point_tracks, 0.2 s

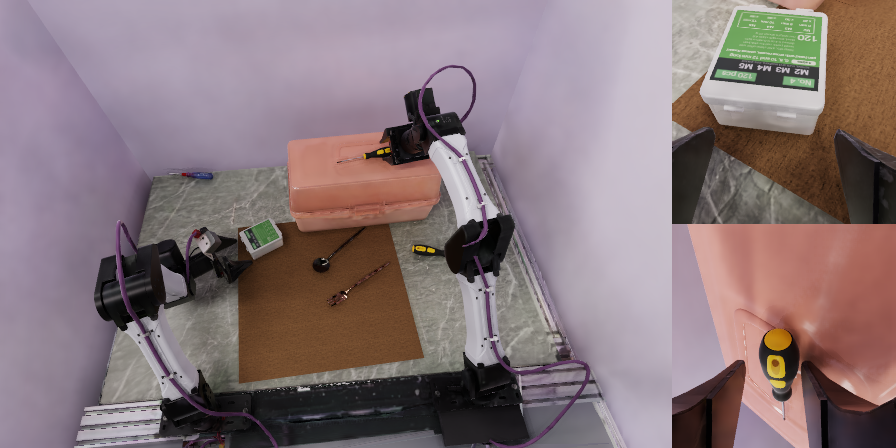R 136 -196 971, -14 -6 99, 19 98 8, 40. L -272 78 1044, 78 -44 44, 61 65 -44, 85. Camera 946, -2 -55 -84
0: (401.9, 142.2, 0.853)
1: (385.3, 138.2, 0.969)
2: (389.5, 160.8, 0.974)
10: (200.0, 272.5, 0.991)
11: (249.4, 264.3, 1.020)
12: (231.0, 239.0, 1.067)

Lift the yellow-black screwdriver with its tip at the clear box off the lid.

0: (402.4, 143.0, 0.855)
1: (386.2, 139.5, 0.971)
2: (390.4, 161.7, 0.976)
10: (200.0, 272.5, 0.991)
11: (249.5, 264.4, 1.020)
12: (231.0, 239.0, 1.067)
